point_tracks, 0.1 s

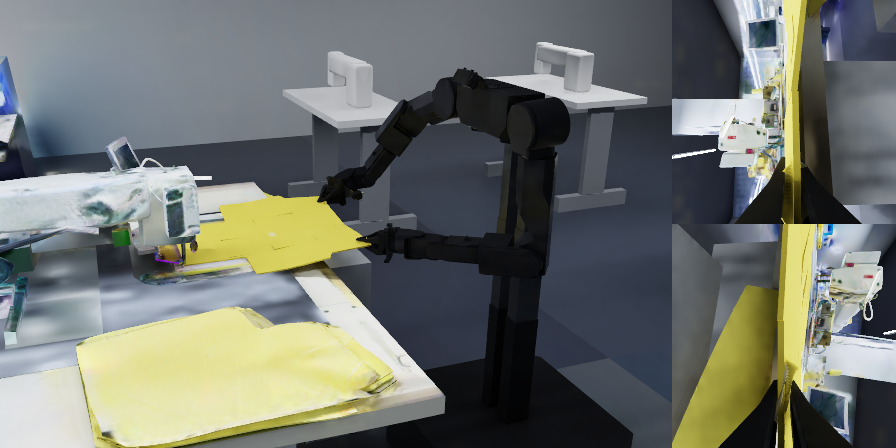R -51 -74 2489, -62 48 -62, -16 -85 -51, 9. L 71 50 2139, -96 -6 27, 4 94 34, 8. Base. Camera 811, 0 -94 -34
0: (342.6, 186.1, 2.563)
1: (321.7, 205.8, 2.496)
2: (320.3, 198.5, 2.481)
10: (400.8, 243.8, 2.107)
11: (360.5, 245.6, 2.144)
12: (360.2, 236.7, 2.135)
base: (0.000, 0.000, 0.000)

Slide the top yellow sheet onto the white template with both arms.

0: (337.2, 187.6, 2.557)
1: (315.7, 205.8, 2.487)
2: (314.7, 200.7, 2.477)
10: (394.5, 245.8, 2.101)
11: (354.2, 246.4, 2.138)
12: (354.0, 239.9, 2.131)
base: (0.000, 0.000, -0.001)
